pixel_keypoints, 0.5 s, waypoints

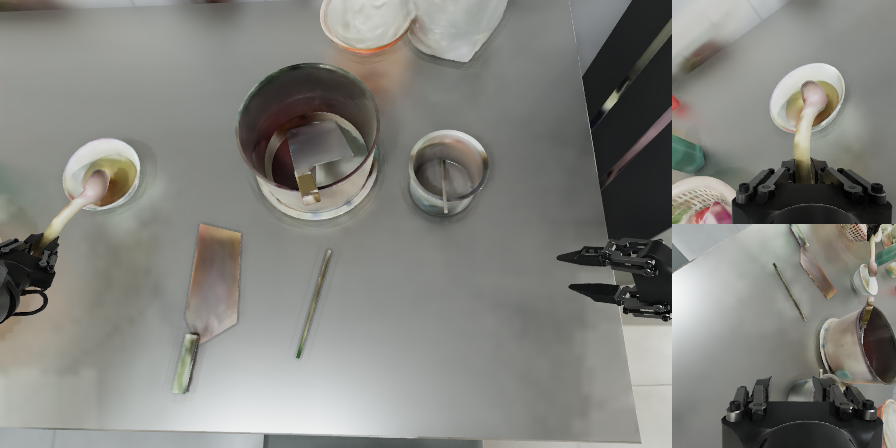R 299 62 641, -60 -1 80, -48 -80 -37, 49. L -458 23 812, -9 -39 92, 89 39 25, 18. Camera 878, -7 -32 -94

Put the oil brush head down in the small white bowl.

R842587500744605501726539498 L199516546229484539217475542
